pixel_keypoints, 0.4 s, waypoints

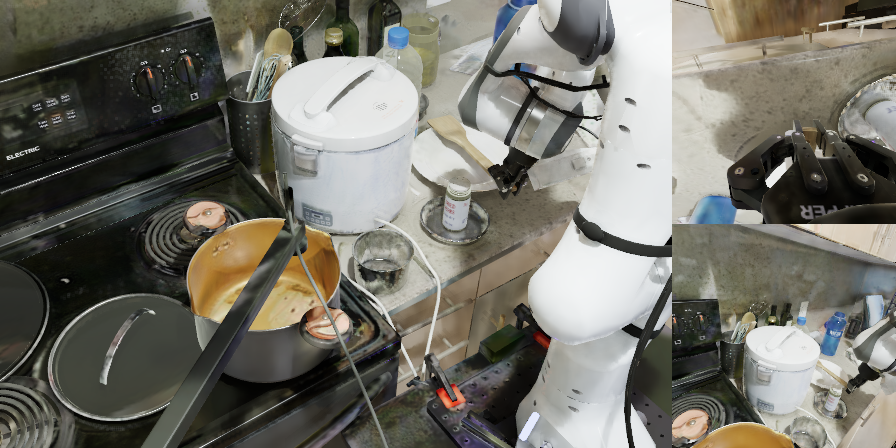R 334 -64 1422, -9 56 82, -91 28 -29, 21. Camera 928, -1 -74 -68

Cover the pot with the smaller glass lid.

R691390501686445503660456499
